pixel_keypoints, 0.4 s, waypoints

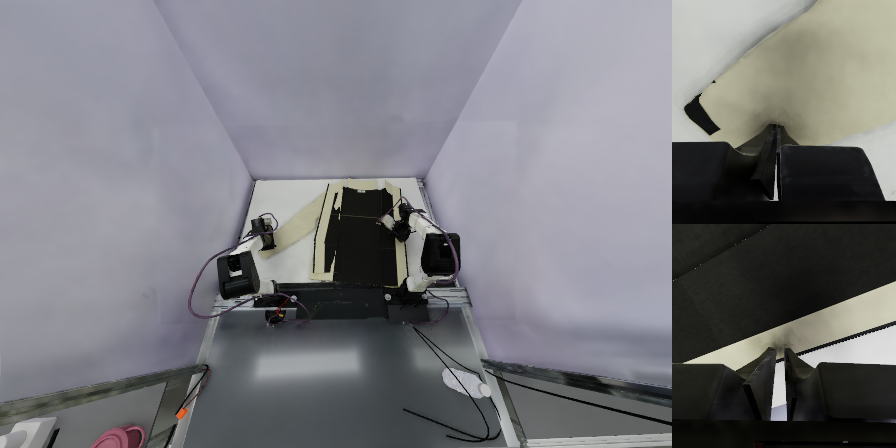R 344 81 1002, -6 40 91, 50 -78 37, 8. L -350 122 1018, -11 9 99, 98 -18 13, 0. Camera 959, -1 -51 -86

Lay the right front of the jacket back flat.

R550499447556513444557509436 L431536503440537502436538502
